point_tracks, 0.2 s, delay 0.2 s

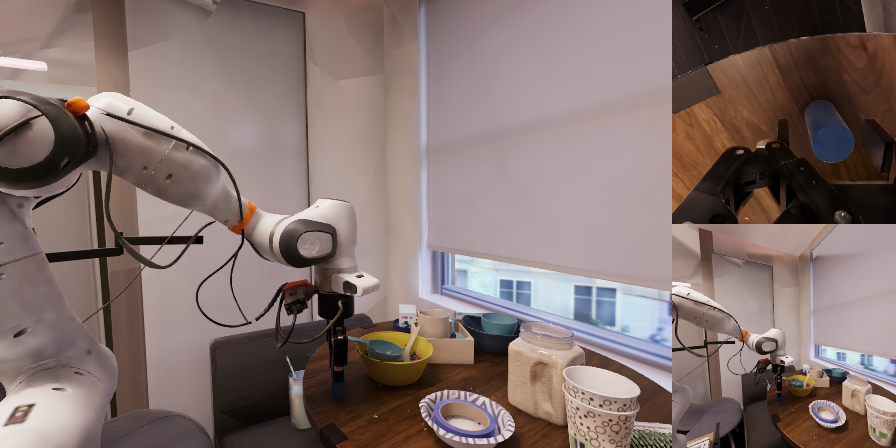R 0 298 698, 0 100 6, -12 -6 99, 56. Camera 392, -1 -100 -6
0: (336.0, 312.1, 0.691)
1: (338.4, 379.6, 0.660)
2: (333.8, 361.6, 0.735)

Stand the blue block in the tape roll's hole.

0: (336.9, 312.5, 0.695)
1: (340.1, 379.0, 0.666)
2: (335.6, 362.1, 0.738)
